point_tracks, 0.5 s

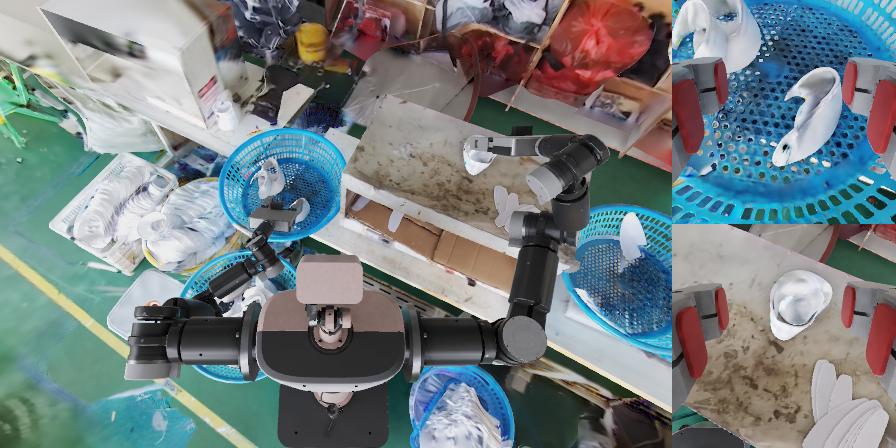R 454 -232 1068, 0 -24 97, 100 0 0, 106. L -203 -88 1508, 8 -35 93, 99 14 -4, 106. Camera 1028, 0 -47 -88
0: (514.9, 143.9, 0.952)
1: (473.3, 142.5, 1.068)
2: (517.7, 142.4, 1.068)
10: (278.7, 211.6, 1.396)
11: (300.9, 204.3, 1.506)
12: (270.0, 200.1, 1.510)

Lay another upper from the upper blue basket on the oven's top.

0: (514.9, 143.9, 0.952)
1: (473.4, 142.5, 1.069)
2: (517.5, 142.4, 1.068)
10: (276.0, 208.8, 1.389)
11: (300.6, 209.5, 1.497)
12: (272.1, 198.1, 1.510)
